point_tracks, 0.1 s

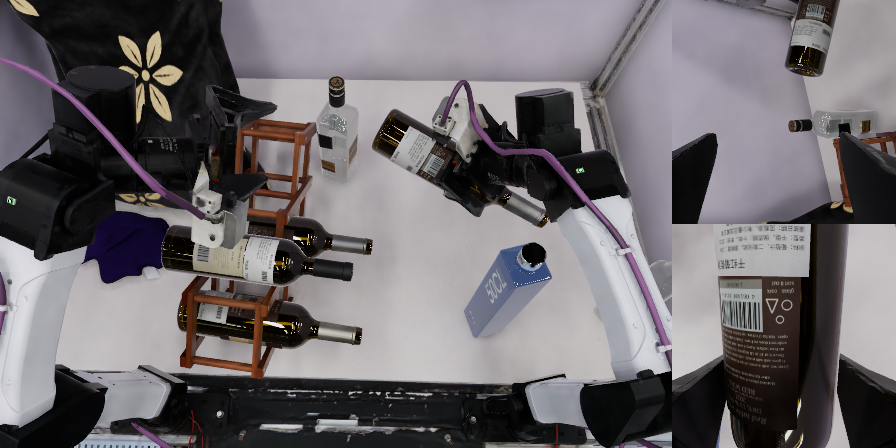R 191 -81 825, -54 -16 82, 49 -86 15, 74. L -85 -91 624, 91 -8 40, -18 81 56, 84. Camera 981, -2 -45 -89
0: (523.8, 178.8, 0.726)
1: (445.3, 197.5, 0.818)
2: (472.9, 146.1, 0.832)
10: (156.3, 148.5, 0.576)
11: (259.3, 184.3, 0.653)
12: (268.4, 105.0, 0.595)

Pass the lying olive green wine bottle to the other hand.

0: (522.5, 172.9, 0.684)
1: (444.9, 175.1, 0.777)
2: (460.3, 142.0, 0.778)
10: (163.4, 148.1, 0.573)
11: (263.4, 183.4, 0.656)
12: (277.8, 108.4, 0.591)
